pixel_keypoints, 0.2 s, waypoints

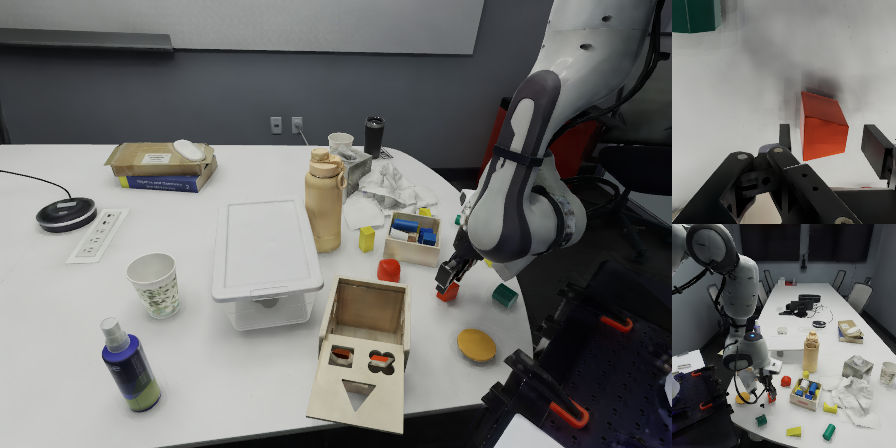R 248 129 813, -15 73 67, -75 36 -56, 56. Camera 611, 4 -81 -58

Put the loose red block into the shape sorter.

R633538509620582507602604510
